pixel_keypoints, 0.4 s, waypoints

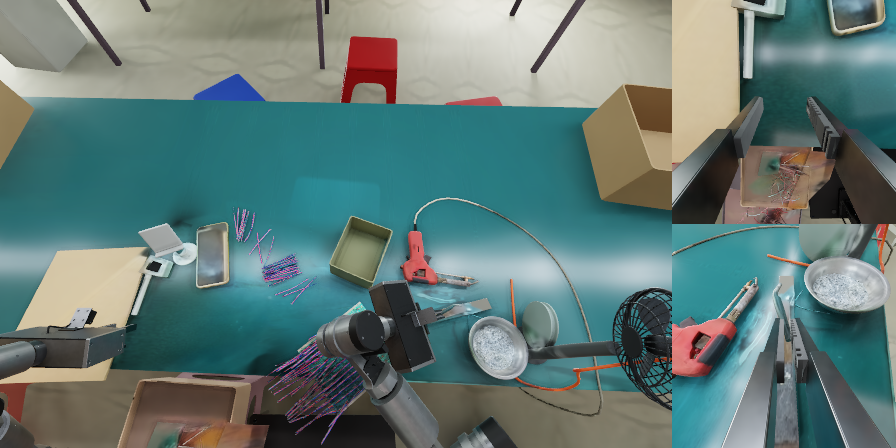R 229 204 647, 76 8 64, 25 88 -41, 6. L -453 218 607, 1 14 99, 100 2 -1, 37. Camera 767, -1 -43 -90

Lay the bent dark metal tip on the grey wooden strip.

R559640564591633547593645551 L234677500299655500274654500
